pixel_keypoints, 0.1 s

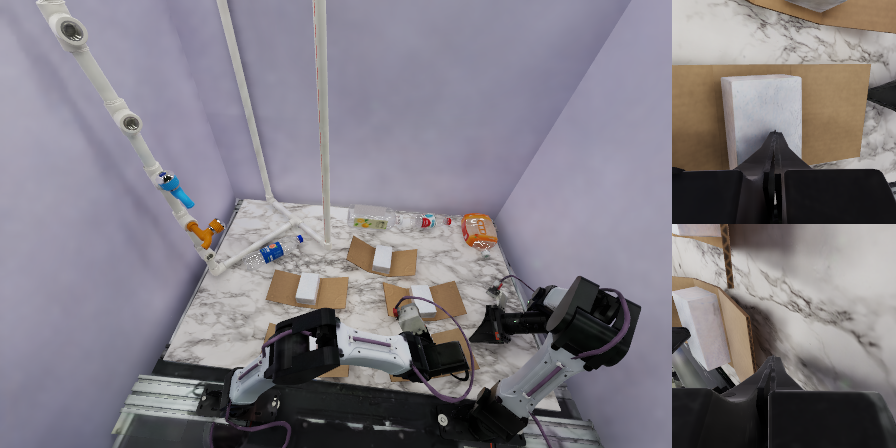R 415 341 822, -73 27 63, 68 44 59, 0. L 256 355 770, 32 3 95, 86 -43 -27, 0. Camera 851, 2 -69 -73

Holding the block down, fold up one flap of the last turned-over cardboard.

R680669509634669508637670508 L586722525587693524581696523
